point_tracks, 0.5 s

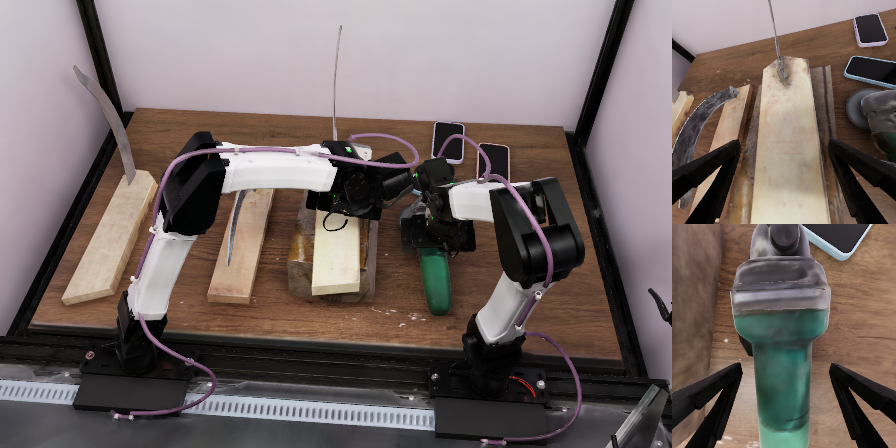R 194 41 1362, 0 33 94, 100 -1 0, 88. L 10 -54 1306, -12 -6 99, 98 16 13, 87. Camera 1045, 0 -71 -70
0: (442.4, 224.8, 1.249)
1: (406.5, 245.0, 1.362)
2: (460.8, 244.2, 1.362)
10: (350.1, 197.0, 1.187)
11: (368.3, 200.6, 1.313)
12: (313.4, 191.1, 1.299)

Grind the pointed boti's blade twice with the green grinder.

0: (440.6, 238.8, 1.271)
1: (404.8, 256.1, 1.385)
2: (458.2, 255.3, 1.386)
10: (350.0, 197.1, 1.188)
11: (368.5, 200.8, 1.314)
12: (313.1, 191.1, 1.299)
